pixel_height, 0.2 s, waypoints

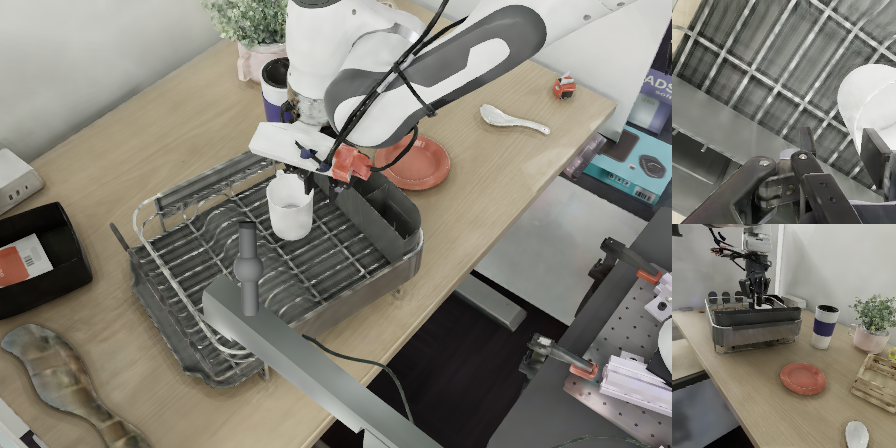R -5 832 736, 1 100 0, -93 1 37, 36. Camera 988, 2 78 63, 100 -2 0

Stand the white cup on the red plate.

R312186167500503501501
